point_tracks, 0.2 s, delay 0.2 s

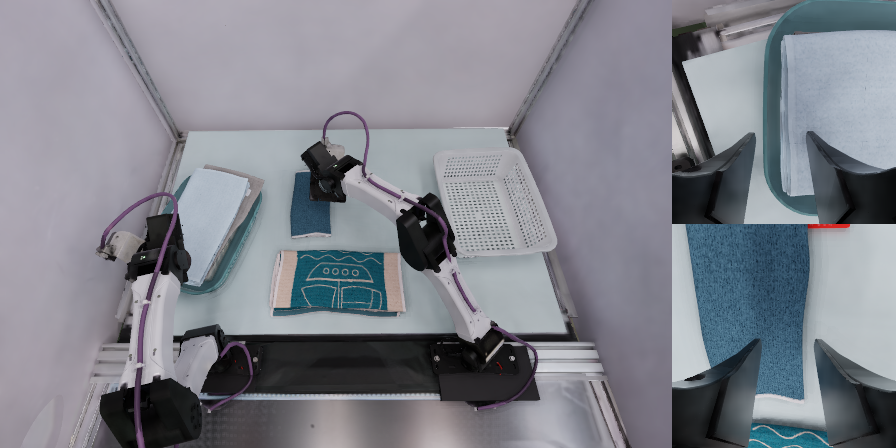R -29 -80 1071, -9 -5 99, 99 6 10, 47. L -401 120 864, -63 17 76, 25 -88 40, 46. Camera 943, -2 -51 -86
0: (329.2, 195.7, 0.952)
1: (314.7, 196.0, 1.068)
2: (337.5, 197.5, 1.075)
10: (181.8, 271.3, 0.774)
11: (171.9, 262.0, 0.878)
12: (159.6, 288.1, 0.851)

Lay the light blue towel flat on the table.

0: (330.1, 200.8, 0.987)
1: (316.7, 200.0, 1.104)
2: (338.4, 201.8, 1.109)
10: (184.5, 273.3, 0.796)
11: (174.0, 262.1, 0.899)
12: (162.3, 288.0, 0.874)
